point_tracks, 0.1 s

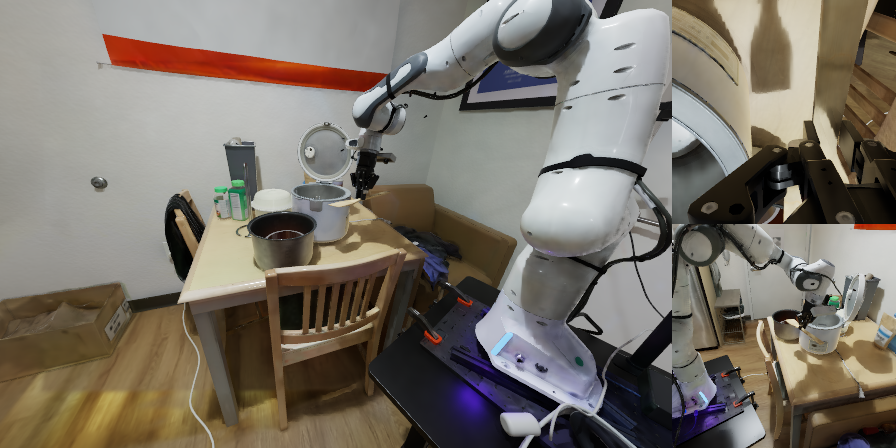R 96 -108 850, -14 97 17, 61 22 -76, 23. Camera 481, 5 -91 -42
0: (365.8, 164.7, 0.829)
1: (356.9, 195.6, 0.866)
2: (364.6, 197.0, 0.833)

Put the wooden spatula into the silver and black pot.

0: (353.0, 150.5, 0.763)
1: (348.4, 185.3, 0.788)
2: (349.9, 185.2, 0.769)
